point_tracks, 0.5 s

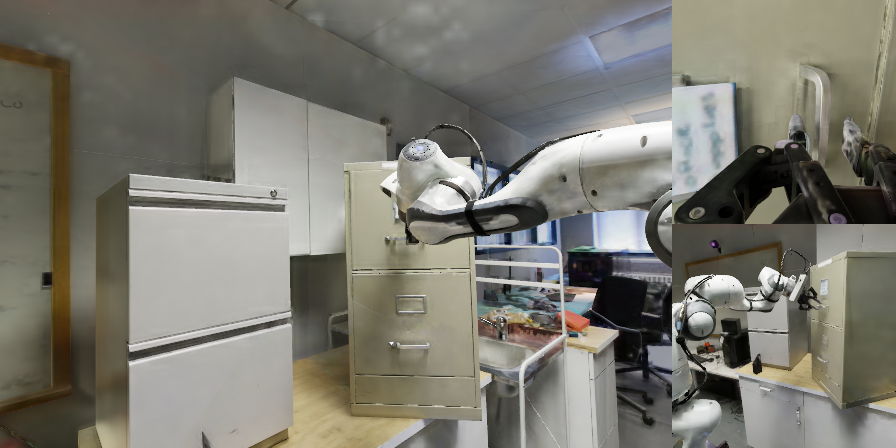R 217 41 955, 13 53 84, -3 85 -53, 35. Camera 552, -3 -100 3
0: (413.1, 215.4, 0.854)
1: (409.5, 230.0, 0.969)
2: (411.1, 246.5, 0.940)

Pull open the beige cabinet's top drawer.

0: (414.2, 215.1, 0.851)
1: (410.3, 234.6, 0.958)
2: (410.9, 240.6, 0.947)
